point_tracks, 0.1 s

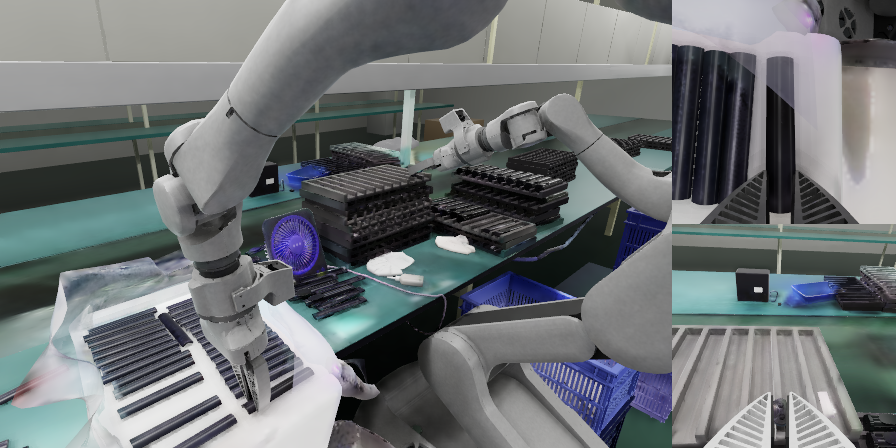R 217 -149 1133, -52 18 84, 80 -25 54, 11. L -122 265 627, 11 89 45, 68 26 -68, 19. Camera 490, 0 -93 -36
0: (446.9, 156.6, 1.032)
1: (410.7, 171.3, 1.124)
2: (418.5, 169.2, 1.141)
10: (240.2, 337.1, 0.574)
11: (263.7, 404.3, 0.614)
12: (249.8, 390.3, 0.641)

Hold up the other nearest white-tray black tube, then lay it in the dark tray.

0: (446.9, 156.6, 1.032)
1: (411.4, 171.1, 1.126)
2: (417.8, 169.4, 1.140)
10: (240.1, 337.1, 0.574)
11: (262.6, 403.3, 0.616)
12: (250.8, 391.5, 0.639)
